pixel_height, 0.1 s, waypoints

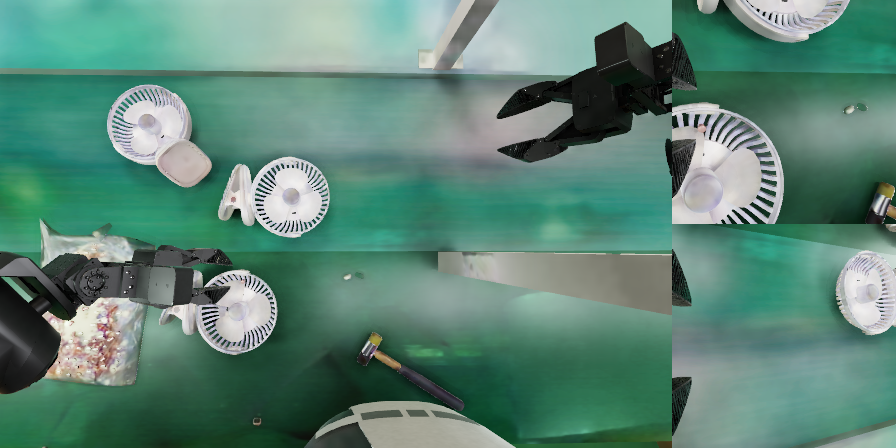R 287 588 187, -55 84 -3, 3 6 100, 51. L -175 698 -46, 54 84 -5, -7 -1 -100, 36. Camera 782, 3 100 7, 100 -3 0

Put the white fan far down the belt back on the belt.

R503133194500500500501 L185302129501467495501
